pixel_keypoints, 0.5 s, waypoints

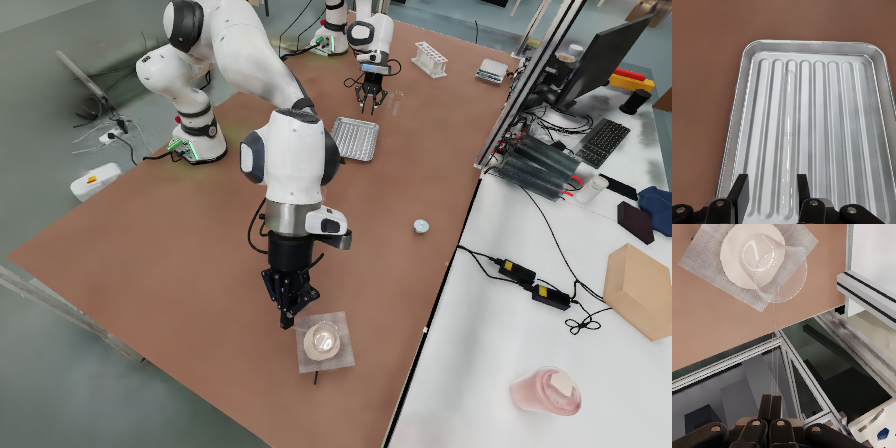R -87 174 551, -9 95 28, 77 25 -59, 4. L 134 -479 1307, -16 94 31, -98 -18 3, 37. Camera 853, 7 -59 -81

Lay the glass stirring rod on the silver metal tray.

R456504499452590516459596524 L545261474531307490550309499
